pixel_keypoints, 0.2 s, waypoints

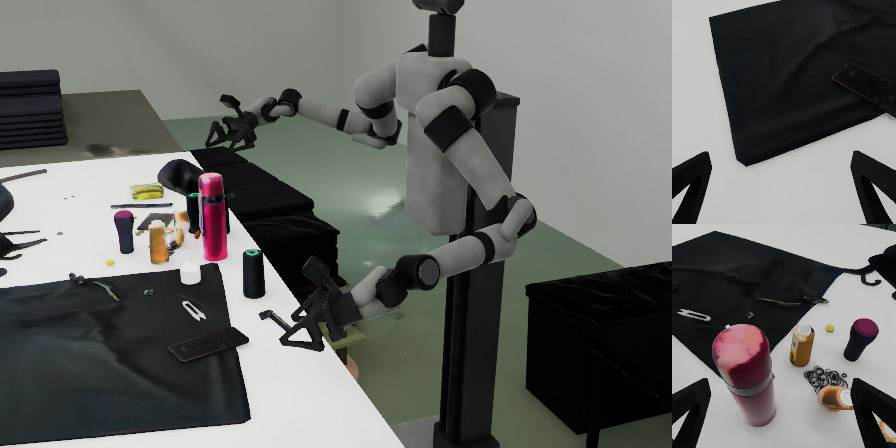R -320 -214 2139, -57 64 -52, -78 -22 59, 89. L -79 188 1403, -90 34 28, 16 -34 93, 89. Base. Camera 824, 0 -94 -34

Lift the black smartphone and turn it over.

R412348500399389500372380500 L516624500 B508505500
